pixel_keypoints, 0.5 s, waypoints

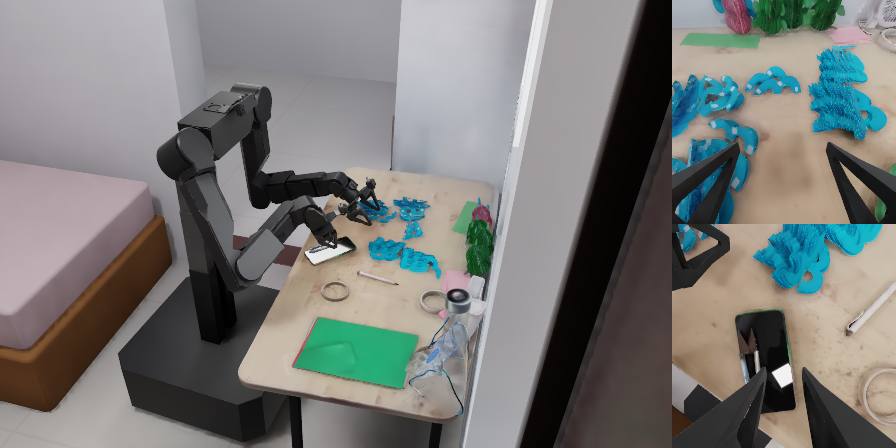R -13 59 1951, 45 64 63, 33 53 -78, 41. L 130 -30 2104, 73 67 13, -34 52 -78, 99. Camera 1216, 0 -83 -56

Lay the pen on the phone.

R514503471534537460529558454
